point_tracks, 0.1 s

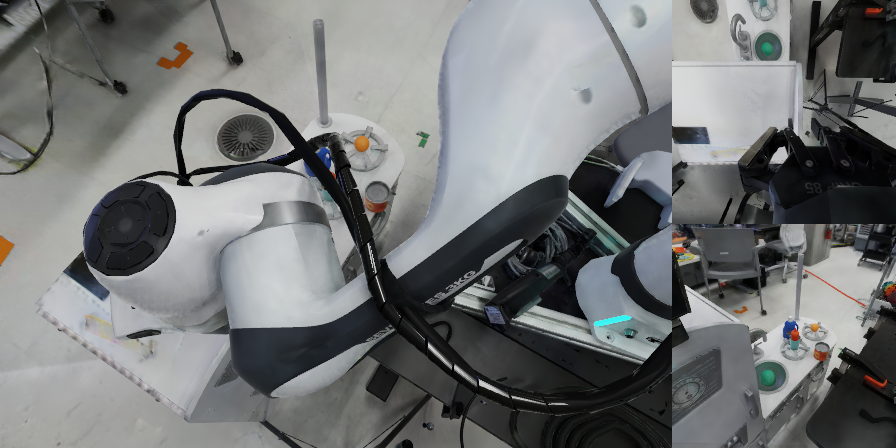R -131 135 613, 3 39 92, 86 45 -22, 36. Camera 1062, 0 -40 -92
0: (217.0, 302.2, 0.503)
1: (224.5, 311.9, 0.620)
2: (257.9, 332.5, 0.607)

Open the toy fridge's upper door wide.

0: (225.9, 306.5, 0.536)
1: (231.1, 316.0, 0.651)
2: (259.9, 334.6, 0.640)
